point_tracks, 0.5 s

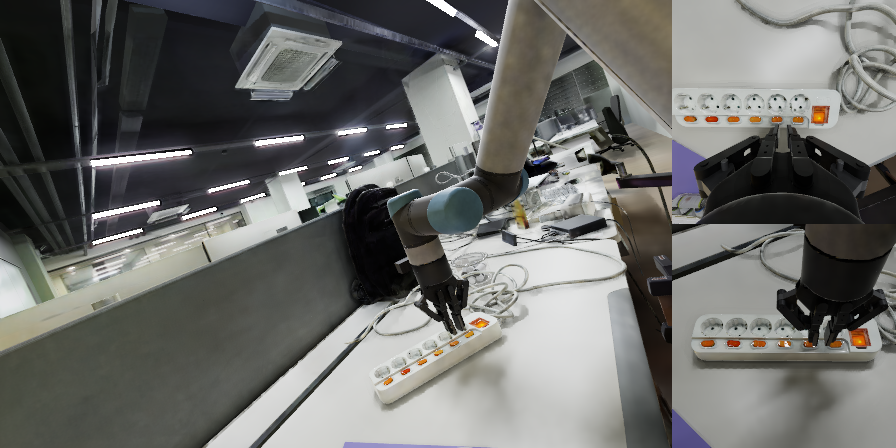R 257 217 578, 39 92 4, 90 -39 20, 14. Camera 407, -38 -92 -5
0: (433.3, 273.2, 0.574)
1: (447.6, 327.1, 0.575)
2: (460.1, 320.0, 0.582)

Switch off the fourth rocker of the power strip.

0: (417.1, 232.8, 0.569)
1: (418.0, 294.1, 0.565)
2: (456.6, 274.0, 0.585)
